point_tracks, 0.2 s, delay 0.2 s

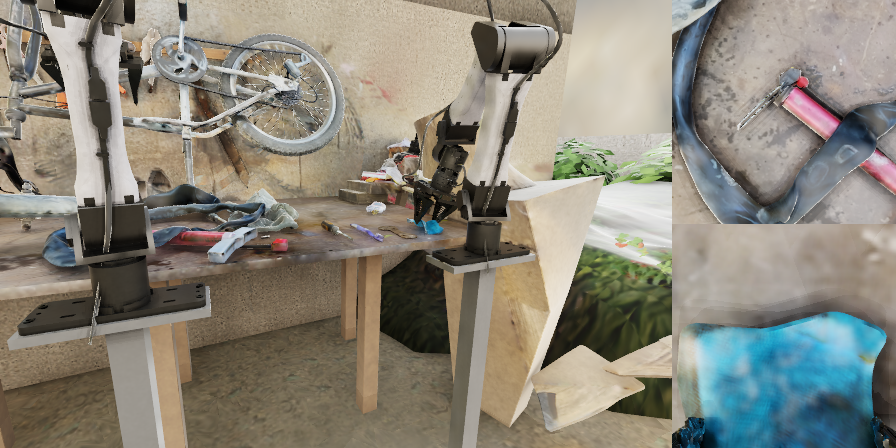R 239 -11 867, -32 89 33, 89 16 42, 56. L -424 -233 600, -18 76 63, 92 -10 38, 94. Camera 207, 0 -98 -22
0: (445.5, 177.7, 0.827)
1: (414.7, 217.6, 0.851)
2: (437.0, 222.4, 0.883)
10: (85.3, 21.9, 0.525)
11: (140.7, 98.3, 0.622)
12: (66.8, 95.3, 0.578)

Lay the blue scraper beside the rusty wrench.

0: (447.0, 171.7, 0.823)
1: (413.4, 211.5, 0.843)
2: (441.1, 217.6, 0.882)
10: (85.2, 21.9, 0.525)
11: (140.7, 98.2, 0.622)
12: (66.8, 95.2, 0.578)
